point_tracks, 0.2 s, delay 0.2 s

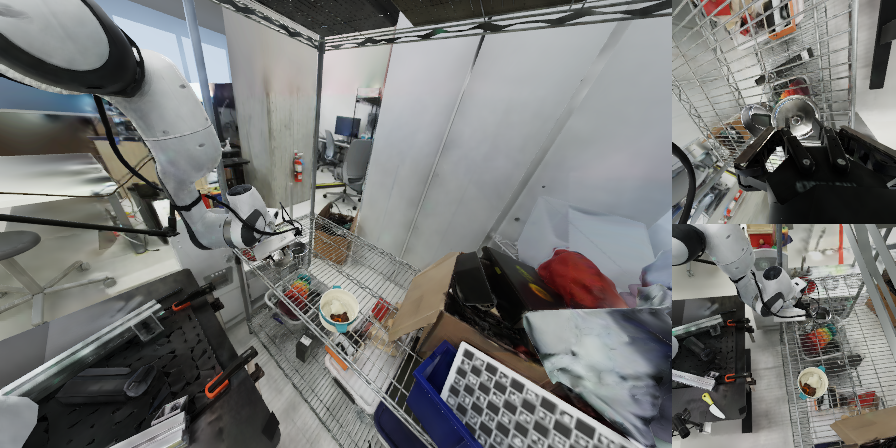R -237 133 776, 10 67 73, -81 49 -33, 44. Camera 576, 11 -86 -50
0: (267.9, 238.2, 0.688)
1: (285.5, 252.0, 0.787)
2: (271.5, 260.4, 0.765)

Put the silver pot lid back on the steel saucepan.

0: (270.7, 240.6, 0.706)
1: (287.9, 253.5, 0.805)
2: (274.2, 261.8, 0.784)
